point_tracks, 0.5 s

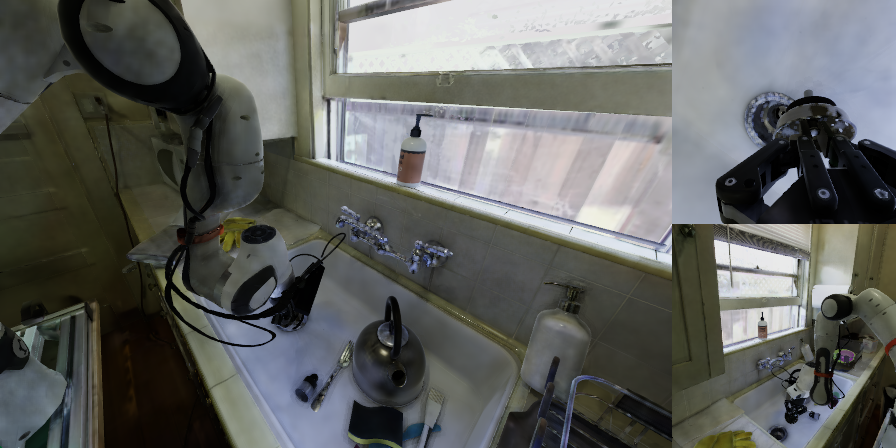R -132 271 740, 7 73 68, -24 67 -70, 15. Camera 501, 2 -89 -46
0: (282.2, 293.6, 0.659)
1: (293.2, 310.4, 0.752)
2: (288.9, 321.4, 0.728)

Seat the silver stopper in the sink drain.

0: (288.8, 291.6, 0.683)
1: (294.1, 307.2, 0.778)
2: (289.4, 312.1, 0.767)
